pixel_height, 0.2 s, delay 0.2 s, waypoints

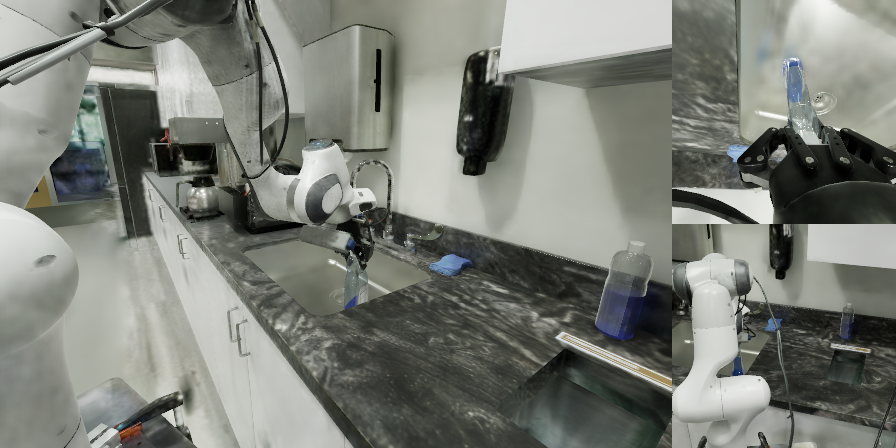R 54 331 786, 26 91 34, -79 -1 62, 41. Camera 372, 0 27 96, 100 0 0

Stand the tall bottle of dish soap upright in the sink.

R357264040500500500460
